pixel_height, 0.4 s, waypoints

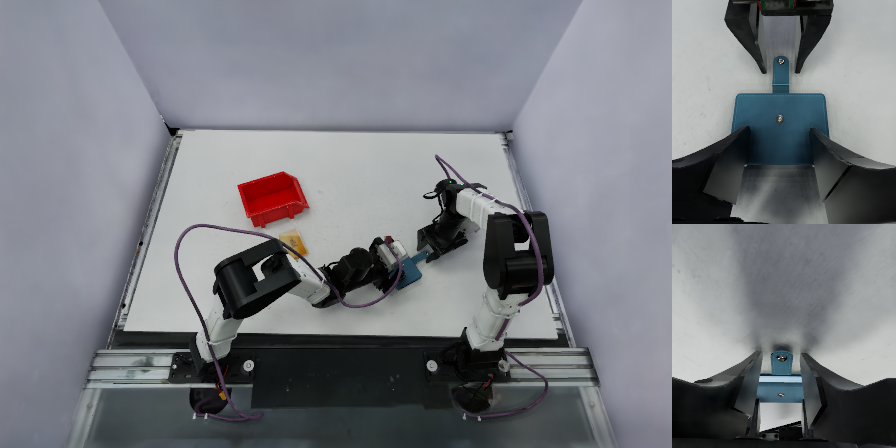R 252 934 465, -3 100 -3, 49 -1 -87, 40. L 161 913 415, 83 31 46, 48 0 -88, 59. Camera 946, 0 86 51, 100 0 0

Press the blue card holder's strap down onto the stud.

R428252013501500498486 L394269020498500504501
